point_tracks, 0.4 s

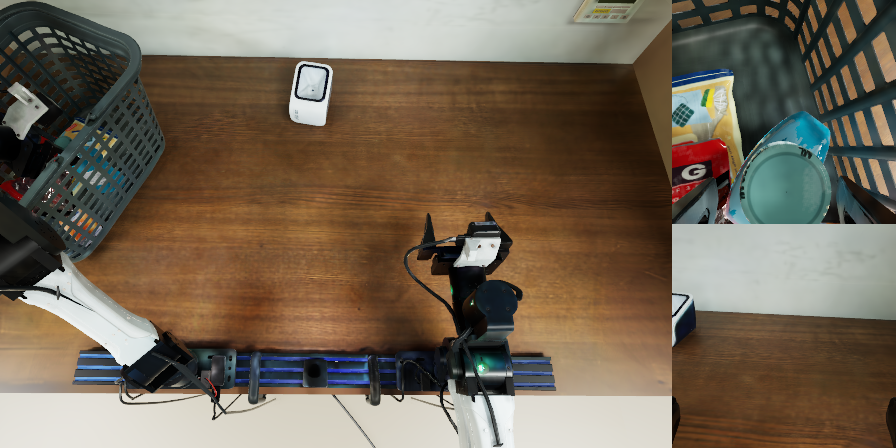R 212 -7 716, 0 -90 44, 100 -1 -2, 96. L -502 -132 756, 35 -5 94, 77 58 -26, 57. Camera 843, 1 -37 -93
0: (468.2, 286.5, 0.662)
1: (424.7, 220.2, 0.717)
2: (491.8, 219.4, 0.715)
10: (-12.8, 143.1, 0.644)
11: (74.6, 163.2, 0.746)
12: (49.4, 140.8, 0.766)

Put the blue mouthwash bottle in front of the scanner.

0: (468.2, 286.5, 0.662)
1: (424.7, 220.2, 0.717)
2: (491.8, 219.4, 0.714)
10: (-5.1, 141.8, 0.647)
11: (80.4, 161.3, 0.751)
12: (54.5, 139.4, 0.769)
